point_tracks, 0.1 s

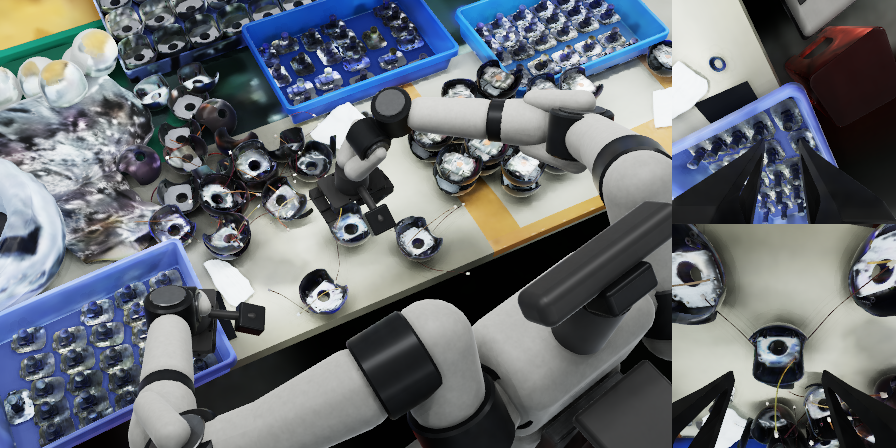R 26 -23 1426, 0 53 85, -86 43 -27, 86. L -216 190 1277, 0 54 84, 0 84 -54, 35. Camera 1282, 0 -53 -85
0: (352.1, 171.8, 1.324)
1: (376.3, 198.5, 1.440)
2: (324.8, 223.8, 1.412)
10: (188.9, 310.0, 1.176)
11: (199.0, 359.7, 1.263)
12: (202.0, 327.7, 1.292)

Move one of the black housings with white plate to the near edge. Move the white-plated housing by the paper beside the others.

0: (352.0, 171.8, 1.324)
1: (376.5, 198.3, 1.440)
2: (324.3, 223.9, 1.411)
10: (187.2, 313.2, 1.181)
11: (197.8, 362.0, 1.269)
12: (200.5, 329.5, 1.298)
